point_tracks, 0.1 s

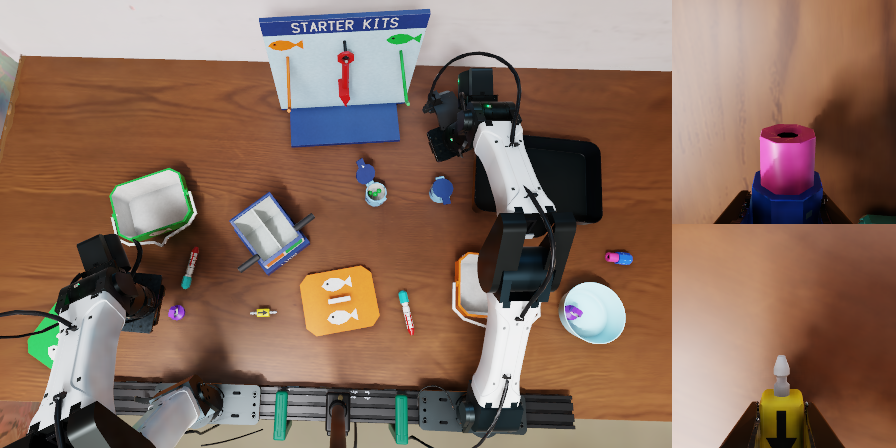R 230 -174 910, -13 -2 99, 93 -36 11, 15. L -363 159 806, -15 26 95, 10 -96 28, 24. Camera 874, 0 -25 -97
0: (463.1, 135.3, 0.791)
1: (432.5, 148.5, 0.908)
2: (446.8, 143.1, 0.912)
10: (131.6, 299.9, 0.691)
11: (153.7, 293.9, 0.812)
12: (148.7, 316.3, 0.800)

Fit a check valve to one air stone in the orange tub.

0: (470.9, 142.7, 0.749)
1: (437.6, 154.0, 0.865)
2: (445.9, 151.0, 0.869)
10: (132.5, 298.8, 0.655)
11: (158.4, 291.3, 0.775)
12: (155.9, 301.9, 0.772)
